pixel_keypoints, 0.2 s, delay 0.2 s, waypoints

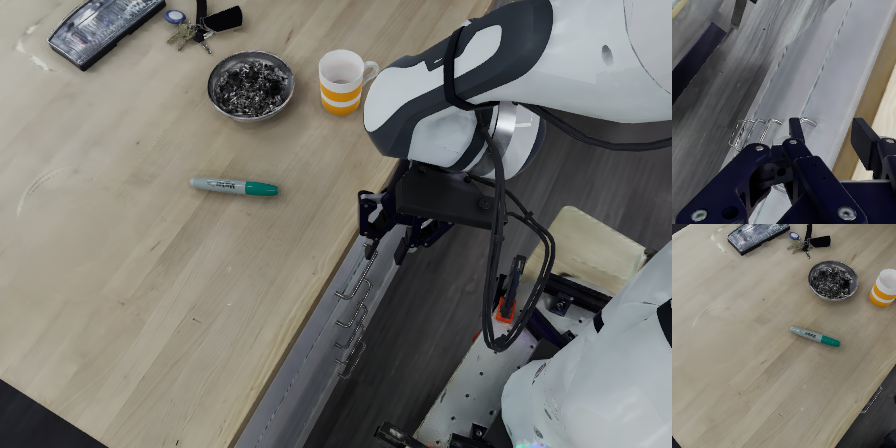R 69 41 857, -30 74 60, -95 -18 -26, 41. Camera 819, 0 -46 -89

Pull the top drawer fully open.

R596477594574568585537541593
